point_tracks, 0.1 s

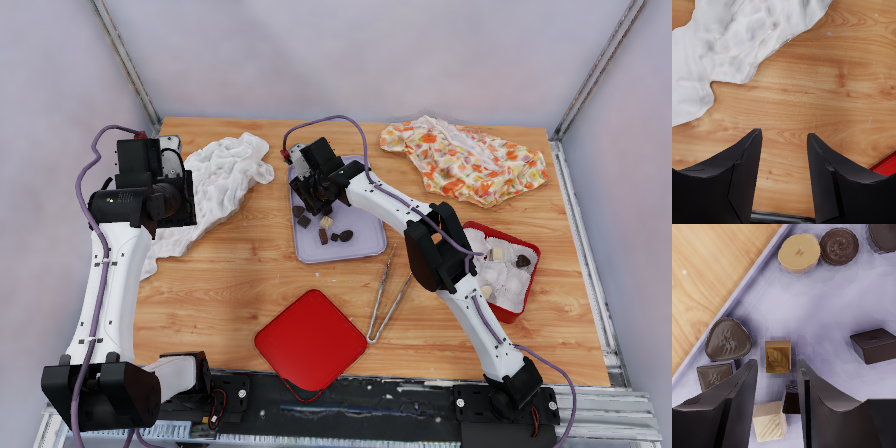R -59 -53 1131, -44 3 90, 69 -63 36, 30. L -297 -20 874, -4 -15 99, 100 -7 3, 32. Camera 976, -1 -52 -86
0: (333.4, 198.8, 1.023)
1: (305.5, 208.9, 1.122)
2: (319.5, 196.8, 1.140)
10: (161.2, 222.2, 0.756)
11: (195.7, 212.5, 0.875)
12: (168.7, 214.4, 0.874)

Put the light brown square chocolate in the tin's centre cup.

0: (333.5, 200.0, 1.030)
1: (306.1, 210.5, 1.129)
2: (320.2, 198.6, 1.147)
10: (161.2, 222.2, 0.756)
11: (195.5, 212.4, 0.875)
12: (168.9, 214.3, 0.874)
